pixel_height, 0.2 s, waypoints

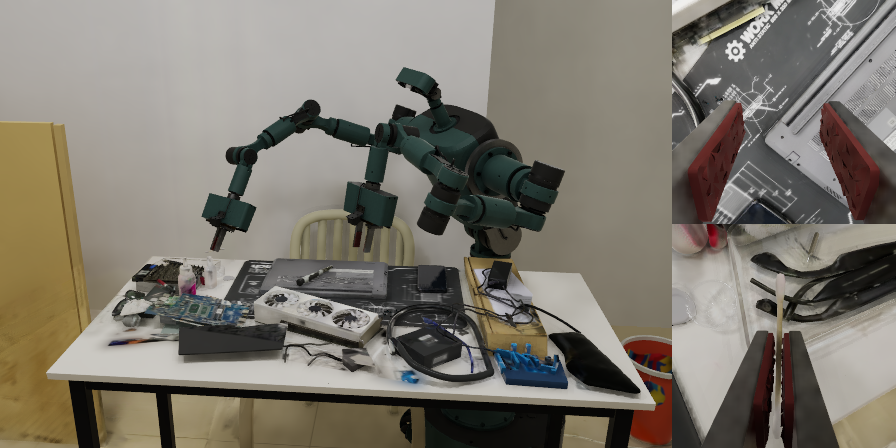R -344 730 1814, -32 83 -45, -83 -3 55, 3. L 65 629 1576, -16 98 -12, -58 0 82, 33. Camera 794, 0 34 94, 100 0 0

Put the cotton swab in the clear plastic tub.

R206248065491534507497 L362245165500500500501
